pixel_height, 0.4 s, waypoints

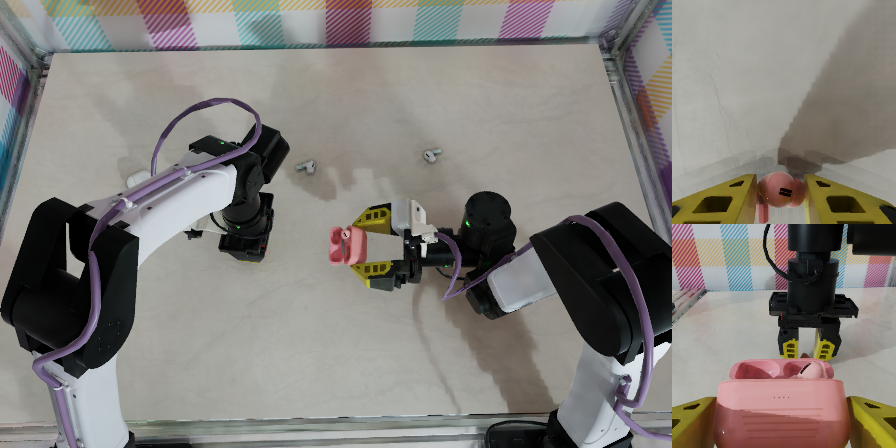R 29 708 293, -100 7 4, 4 1 100, 60. L -138 794 336, 0 100 0, 13 0 99, 22. Camera 812, -1 91 42, 100 1 0

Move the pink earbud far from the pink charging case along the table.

R359247105500500500459 L258246015499501499493
